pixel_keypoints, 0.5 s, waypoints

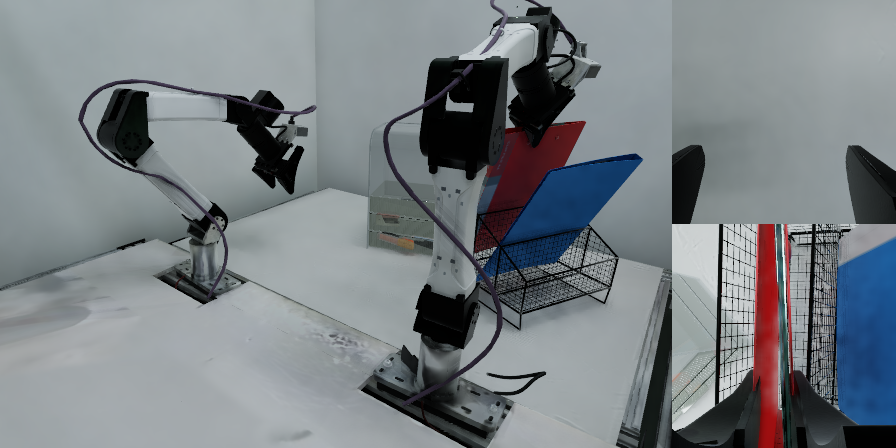R 394 -172 884, 56 40 72, 42 61 -67, 12. L -141 -103 1172, 45 54 71, 72 25 -65, 68. Camera 516, 0 -93 -37

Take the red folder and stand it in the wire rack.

R677333523691384512698391521 L421398500459447498436437502
